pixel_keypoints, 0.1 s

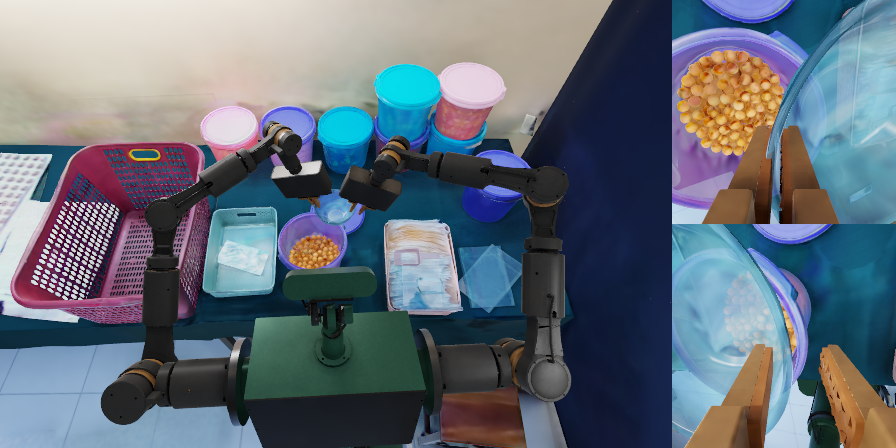R 59 -42 1055, -29 48 83, 94 30 16, 19. L -58 -59 1072, 32 57 76, 93 -5 -35, 2. Camera 1153, -1 -54 -84

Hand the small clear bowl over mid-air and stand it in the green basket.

R541435478516467480532476481 L464429500483470501478470499
